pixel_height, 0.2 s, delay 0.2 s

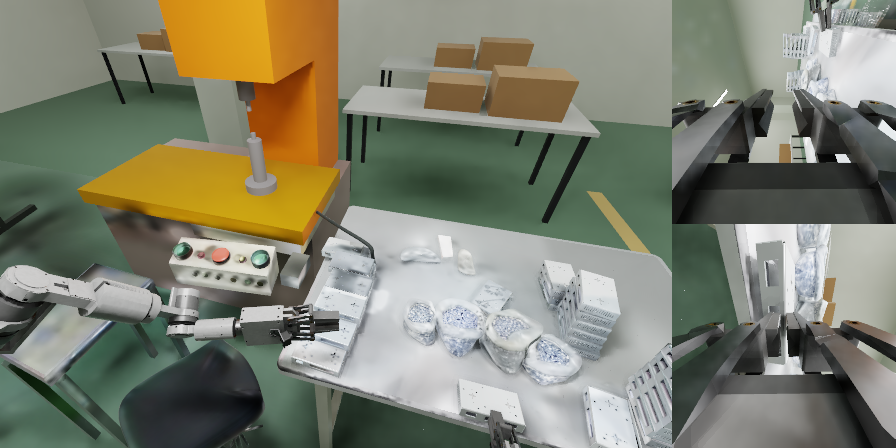R 355 786 298, 25 39 89, 11 -92 37, 7. L -8 633 453, 100 0 8, 0 100 0, 22. Base. Camera 829, 0 61 79, 100 0 0

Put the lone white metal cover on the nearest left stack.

R497421056499500499493 L333321195500500500502 B500500500
